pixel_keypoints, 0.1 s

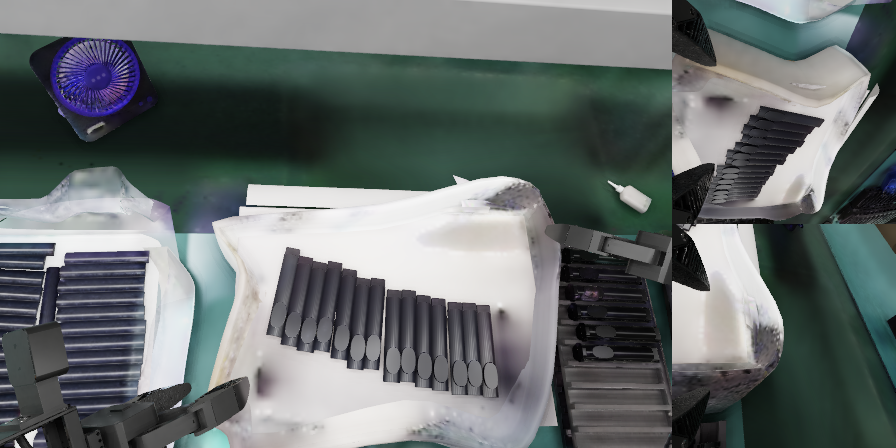R 323 13 717, -54 -22 81, 80 15 58, 92. L -134 185 586, 50 -15 85, 82 -24 -52, 92. Camera 822, 13 -35 -93

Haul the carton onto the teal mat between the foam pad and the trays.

done
